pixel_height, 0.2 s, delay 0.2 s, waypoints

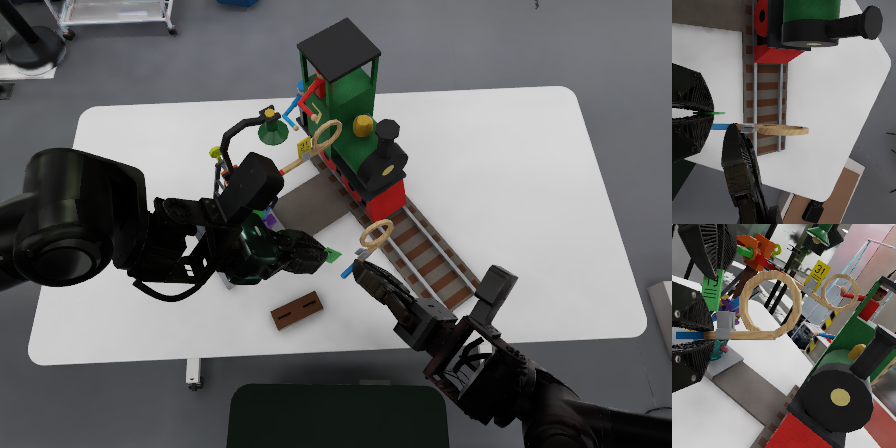R 31 668 207, -63 32 71, 59 79 16, 8. L -32 623 213, 65 74 19, 47 -19 -86, 2. Camera 856, -1 92 39, 100 1 0

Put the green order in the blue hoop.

R354264187491502502492 L322246256502499491498
